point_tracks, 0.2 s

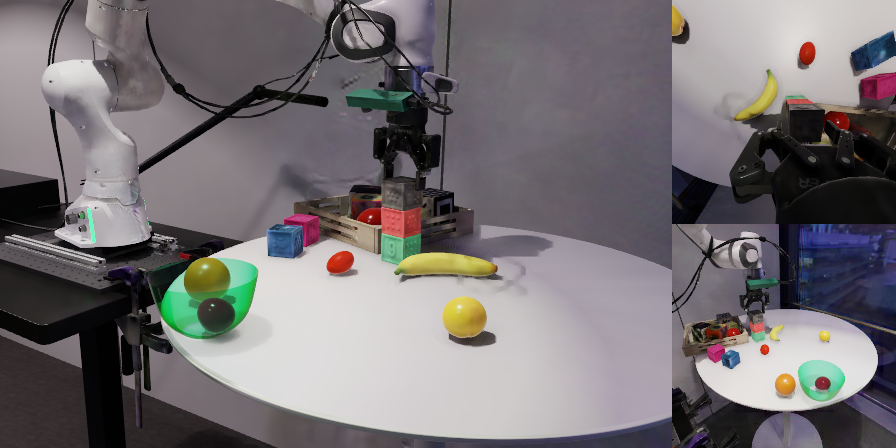R 127 -72 1203, -2 97 26, -67 -20 71, 77. Camera 375, 0 -97 -25
0: (406.8, 120.6, 1.172)
1: (423.7, 189.6, 1.169)
2: (385.0, 181.3, 1.238)

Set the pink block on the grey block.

0: (403.8, 102.0, 1.167)
1: (421.8, 170.9, 1.163)
2: (382.8, 164.4, 1.231)
